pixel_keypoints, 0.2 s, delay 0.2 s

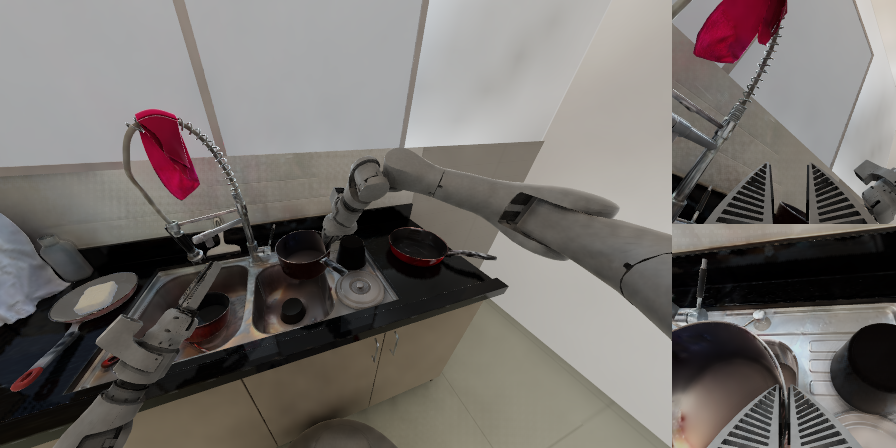R -31 65 693, -31 50 81, 92 -4 38, 7. L -327 116 499, 31 -80 52, 74 -13 -65, 34. Base. Camera 559, 0 -87 -50

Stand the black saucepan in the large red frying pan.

R531492517517517525521516517 L345636499382565495375565505 B500500500
